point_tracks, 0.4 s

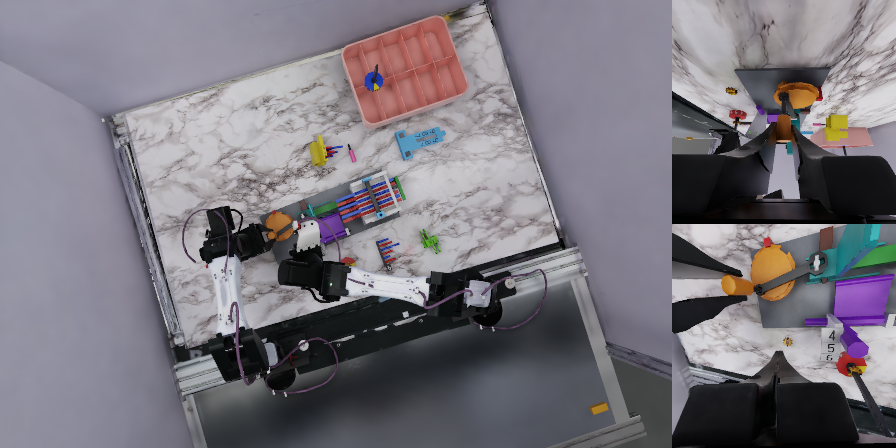R -96 97 1357, -38 -36 85, 92 -26 30, 0. L -182 35 1366, 27 -5 96, -36 -93 5, 20. Camera 1462, 0 -5 -100
0: (315.7, 280.5, 1.255)
1: (296.5, 261.3, 1.354)
2: (303.6, 259.1, 1.360)
10: (248.8, 240.8, 1.251)
11: (265.6, 230.3, 1.367)
12: (270.8, 244.0, 1.365)

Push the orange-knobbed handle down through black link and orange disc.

0: (315.7, 280.4, 1.255)
1: (296.6, 261.2, 1.354)
2: (303.6, 259.1, 1.360)
10: (250.8, 240.1, 1.252)
11: (268.5, 232.8, 1.368)
12: (271.2, 239.7, 1.367)
